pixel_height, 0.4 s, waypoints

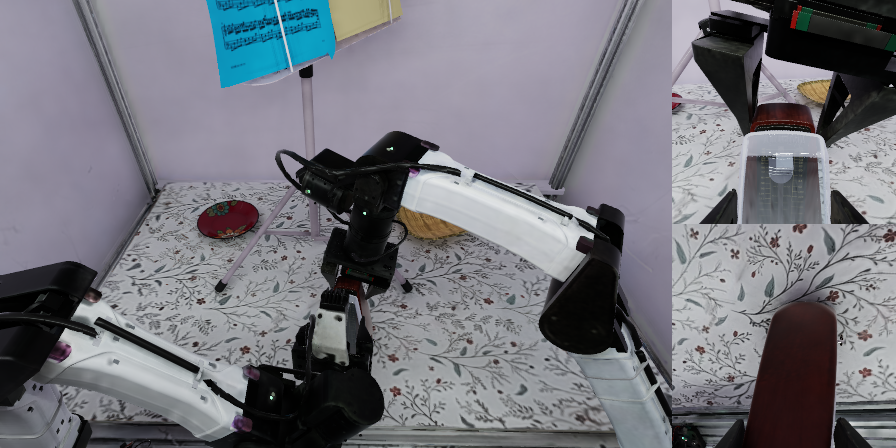R 18 479 408, -17 98 7, 96 18 -22, 51. L 4 493 353, 21 13 97, 98 -3 -21, 55. Camera 653, -1 65 76, 100 1 0

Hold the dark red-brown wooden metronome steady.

R351288175500500500496 L342323154499500502497
